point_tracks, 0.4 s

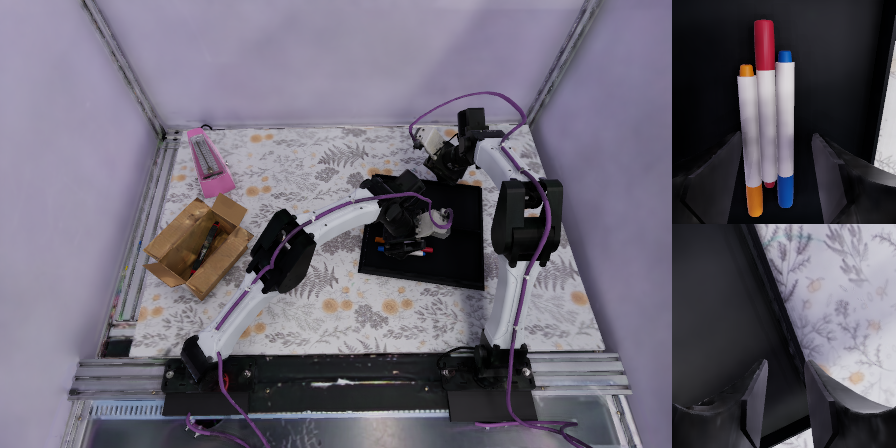R 290 -135 1101, -31 7 95, 48 -85 22, 30. L 173 56 1042, 53 51 68, -14 85 -51, 52. Camera 958, -1 -51 -86
0: (470.1, 165.3, 0.987)
1: (438.6, 182.1, 1.095)
2: (446.3, 167.1, 1.107)
10: (382.2, 222.0, 0.960)
11: (402.2, 258.1, 1.024)
12: (403.9, 233.8, 1.061)

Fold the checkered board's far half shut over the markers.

0: (451.4, 155.1, 0.999)
1: (430.7, 181.6, 1.106)
2: (433.8, 165.4, 1.120)
10: (370.5, 208.8, 0.903)
11: (393.2, 247.5, 0.966)
12: (395.9, 221.6, 1.002)
